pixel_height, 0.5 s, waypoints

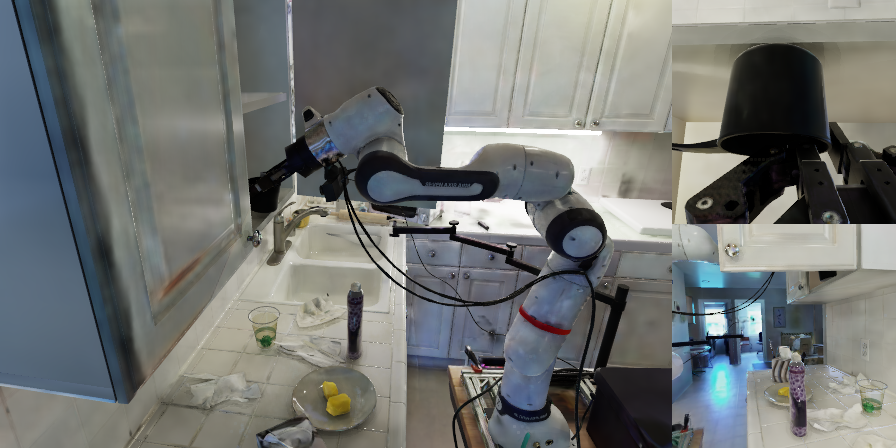R -174 257 864, -80 56 21, -24 2 -97, 9. Camera 820, 0 37 93, 100 0 0

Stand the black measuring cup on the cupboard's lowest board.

R238187566498500501491
